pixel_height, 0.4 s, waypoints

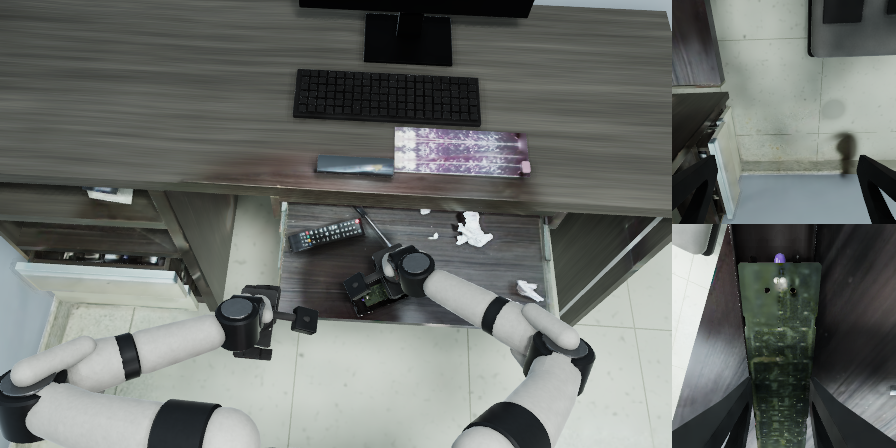R 142 1232 487, 6 100 3, -39 0 92, 36. L -127 1126 349, 1 100 0, -9 0 -100, 89. Camera 1282, 1 89 46, 100 -1 0

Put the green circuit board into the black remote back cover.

R392288042500500500489 L262331157
